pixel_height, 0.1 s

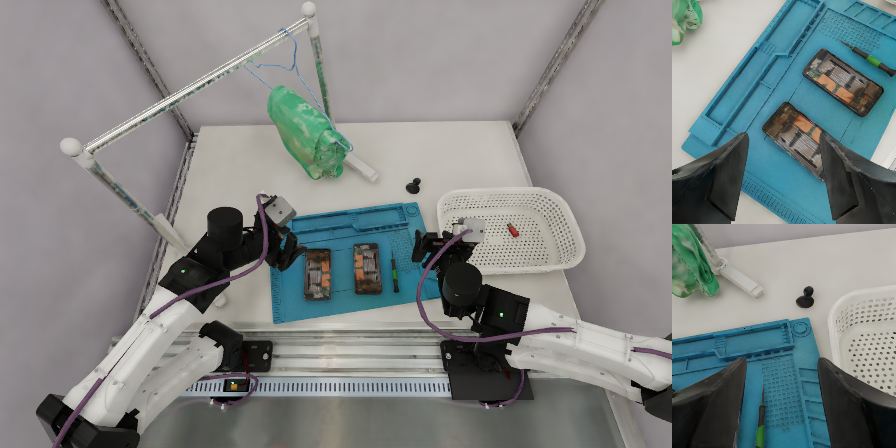R 199 647 339, -2 10 99, 99 14 1, 59. L -108 649 332, 69 42 59, 65 1 -76, 59. Camera 851, -2 87 49, 100 2 0

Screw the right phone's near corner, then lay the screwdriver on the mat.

R433233208501500502501 L295238202500500500501
